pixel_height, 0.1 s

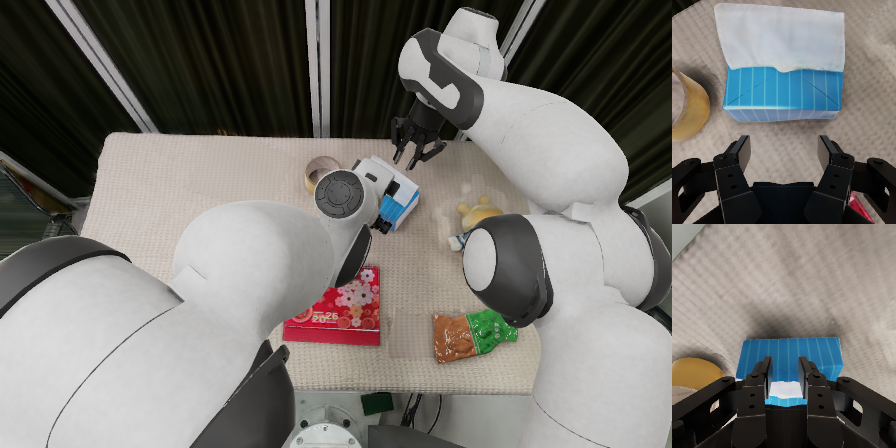R 197 788 500, -24 90 -36, 83 -1 -56, 25. L 100 796 360, 22 92 32, 82 0 -57, 60. Camera 878, 4 92 39, 100 -5 0

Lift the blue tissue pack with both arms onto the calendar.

R400165056500496500499 L367218049500497500499
